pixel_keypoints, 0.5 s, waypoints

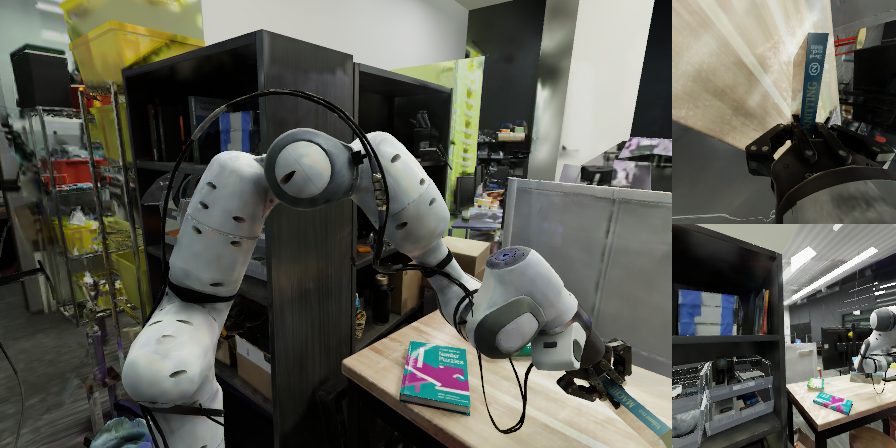R 496 305 636, 65 74 17, 76 -64 -11, 21. Camera 580, 0 -97 -23

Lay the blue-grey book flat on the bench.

R733728540762796541772787544
